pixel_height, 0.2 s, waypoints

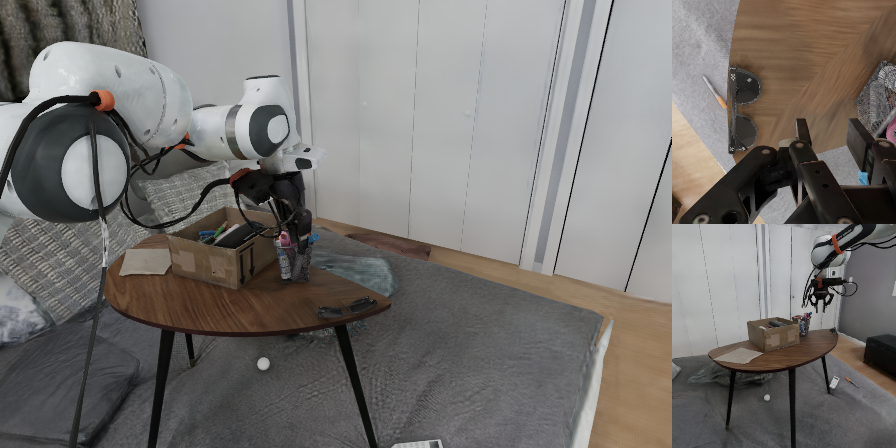R -83 434 893, 15 99 4, -50 4 86, 34. Camera 584, 0 40 91, 100 1 0

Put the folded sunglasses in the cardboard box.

R314251135504511502501
